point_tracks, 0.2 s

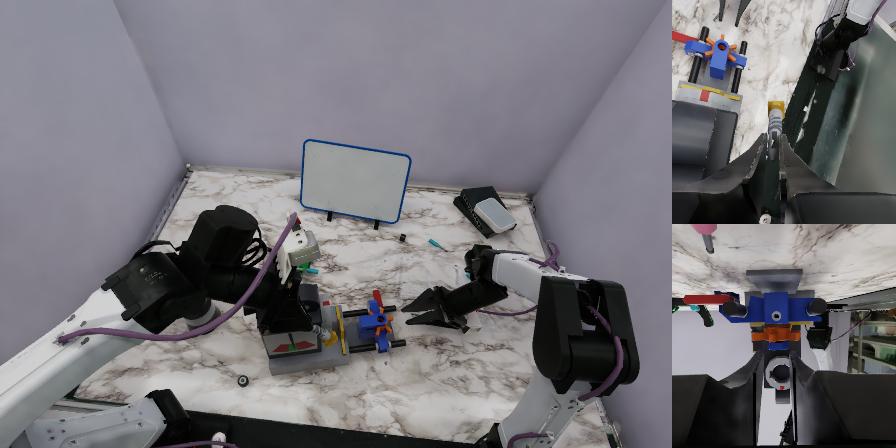R 171 204 774, -73 51 46, 14 77 -62, 23. L -45 152 556, 84 30 44, 29 44 -85, 10. Camera 810, 3 -63 -78
0: (461.2, 293.5, 0.719)
1: (410.3, 307.0, 0.787)
2: (415.7, 325.0, 0.761)
10: (234.7, 303.9, 0.503)
11: (309.9, 325.1, 0.544)
12: (305.7, 312.5, 0.569)

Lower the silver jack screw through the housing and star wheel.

0: (461.3, 293.5, 0.719)
1: (410.3, 307.0, 0.787)
2: (415.7, 325.0, 0.761)
10: (240.8, 297.4, 0.508)
11: (321.0, 304.6, 0.536)
12: (318.2, 298.1, 0.554)
